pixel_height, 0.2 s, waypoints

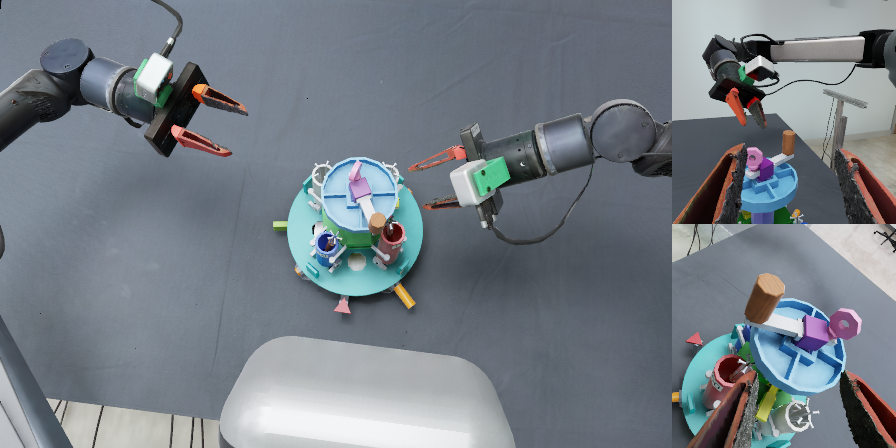R 117 731 251, -86 50 -11, -35 -41 84, 41. L -124 669 296, 90 -13 -41, -42 -1 -91, 45. Camera 1027, 0 96 26, 100 0 0

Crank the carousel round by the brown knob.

R427184299500503498501 L218126367500499500501
